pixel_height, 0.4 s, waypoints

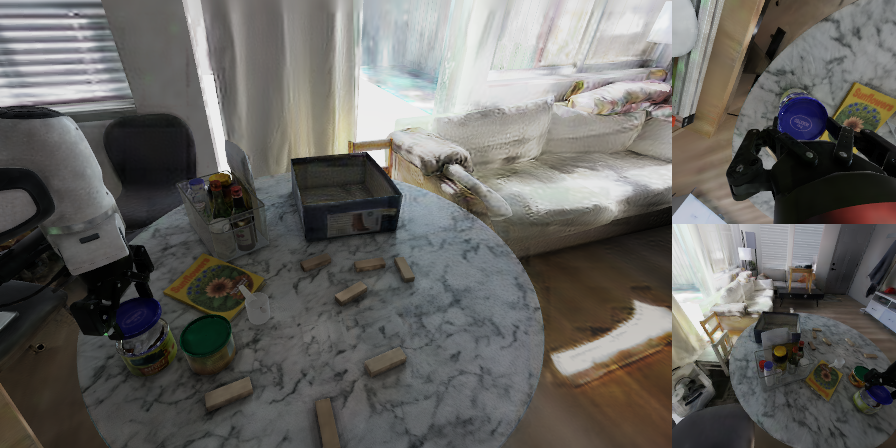R -340 454 373, 0 100 0, 8 0 100, 82. Camera 566, 0 57 82, 100 -1 0

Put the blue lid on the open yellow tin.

R139327085500500500459
